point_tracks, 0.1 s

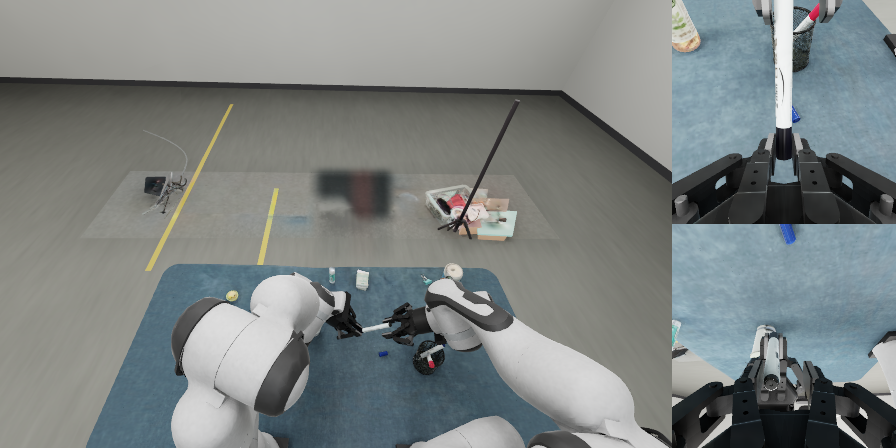R 168 337 952, -75 38 54, -15 70 -69, 37. L 73 368 1025, 67 60 44, -18 71 -68, 14. Camera 1124, 3 -69 -72
0: (421.7, 320.6, 0.887)
1: (388.3, 319.9, 0.972)
2: (387.9, 336.7, 0.932)
10: (333.9, 313.9, 0.972)
11: (356.4, 334.6, 1.013)
12: (357.7, 325.2, 1.037)

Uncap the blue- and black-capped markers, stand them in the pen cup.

0: (422.3, 319.0, 0.891)
1: (389.2, 318.3, 0.976)
2: (388.6, 333.9, 0.940)
10: (333.9, 313.9, 0.972)
11: (356.7, 332.6, 1.018)
12: (357.4, 327.1, 1.032)
